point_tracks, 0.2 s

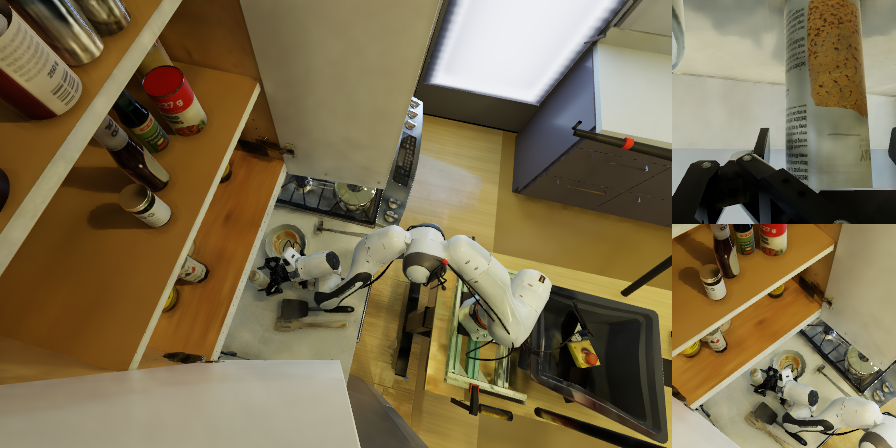R -304 220 1256, -86 27 43, 11 92 -36, 85. Camera 1352, 0 -36 -93
0: (283.1, 273.6, 1.205)
1: (258.8, 266.8, 1.275)
2: (259.3, 293.0, 1.237)

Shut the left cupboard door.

0: (283.1, 273.0, 1.200)
1: (258.5, 266.0, 1.269)
2: (258.9, 292.4, 1.231)
